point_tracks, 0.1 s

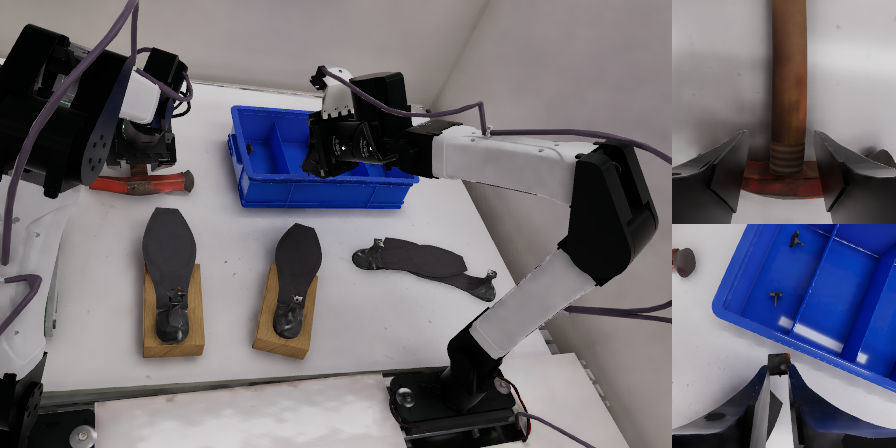R -42 -105 897, -65 -14 75, 74 -35 57, 15. L -343 -106 933, -45 7 89, 89 -7 46, 52. Camera 715, 30 -65 -69
0: (360.3, 164.3, 0.807)
1: (302.4, 163.4, 0.887)
2: (318.7, 157.3, 0.907)
10: (145.6, 148.9, 0.826)
11: (157.4, 162.1, 0.949)
12: (113.3, 162.6, 0.917)

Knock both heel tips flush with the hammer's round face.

0: (363.6, 190.0, 0.784)
1: (307.3, 176.3, 0.864)
2: (317.1, 173.1, 0.876)
10: (148.6, 154.5, 0.839)
11: (160.2, 167.2, 0.962)
12: (116.5, 167.7, 0.929)
